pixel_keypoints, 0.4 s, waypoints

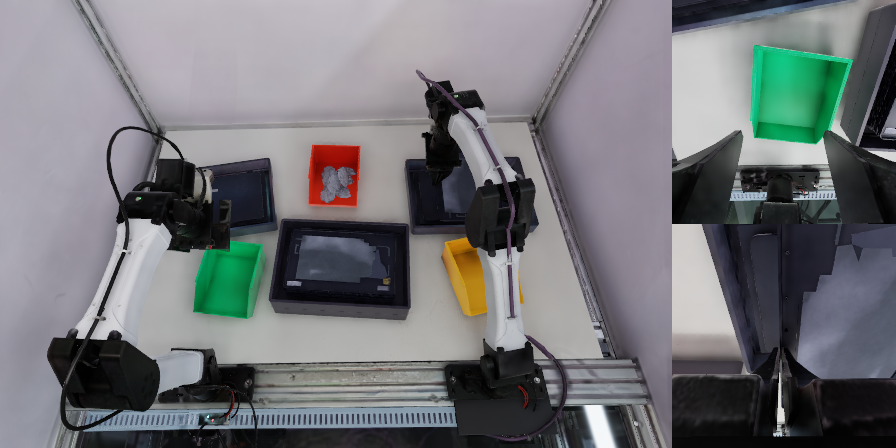R 249 -114 1048, 4 35 93, 100 1 -5, 2. L -273 44 888, 3 13 99, 100 -2 -3, 79. Camera 953, -3 -52 -85

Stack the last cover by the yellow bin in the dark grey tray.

R602399459589435464596435464 L350523500396531500348532500
